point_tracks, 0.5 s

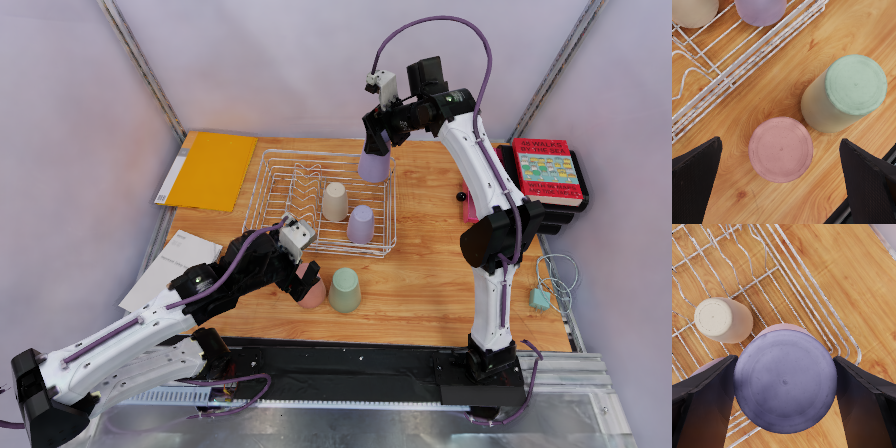R 101 -208 815, -62 -6 79, 61 -66 43, 67. L -72 91 740, 64 -19 75, 66 64 -40, 85. Camera 862, -1 -52 -86
0: (416.0, 131.9, 0.721)
1: (366.7, 149.8, 0.796)
2: (386.5, 130.3, 0.834)
10: (260.8, 281.8, 0.650)
11: (318.9, 281.3, 0.719)
12: (289.9, 249.1, 0.761)

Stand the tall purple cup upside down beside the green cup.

0: (430.2, 154.9, 0.631)
1: (375.9, 167.1, 0.711)
2: (392.4, 149.9, 0.738)
10: (260.9, 281.7, 0.650)
11: (318.9, 281.4, 0.719)
12: (289.8, 249.0, 0.761)
